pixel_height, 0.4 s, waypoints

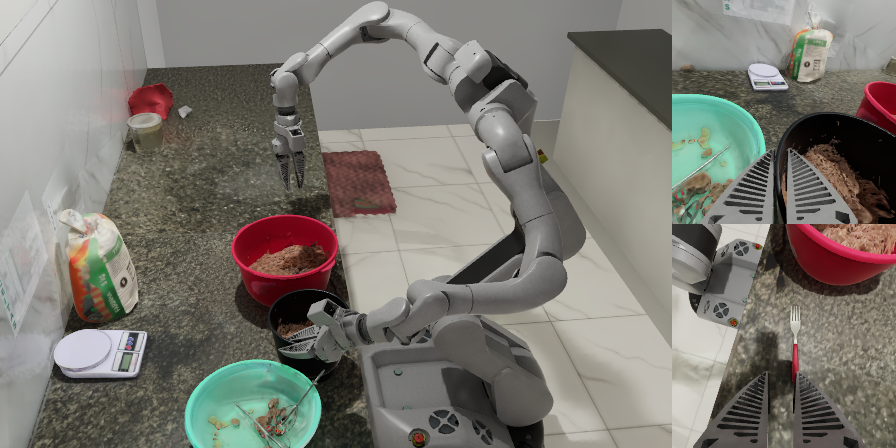R -136 1141 1887, 6 99 -13, -93 0 -38, 33. L -115 1152 1174, -75 57 34, 30 -17 94, 15. Camera 1289, 0 56 83, 100 0 0

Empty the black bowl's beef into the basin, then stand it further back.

R293185148500500500501 L284335169495502502485
